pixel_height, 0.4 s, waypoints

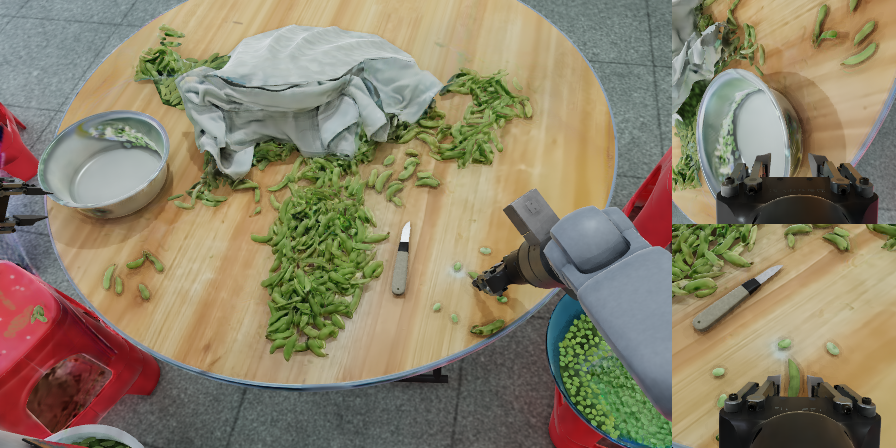R 165 837 468, -27 89 38, 82 1 57, 28. L -574 742 599, 32 76 57, -36 65 -67, 42. Camera 851, -7 81 58, 100 9 0

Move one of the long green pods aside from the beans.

R483281007500500499499 L045205109500500500499
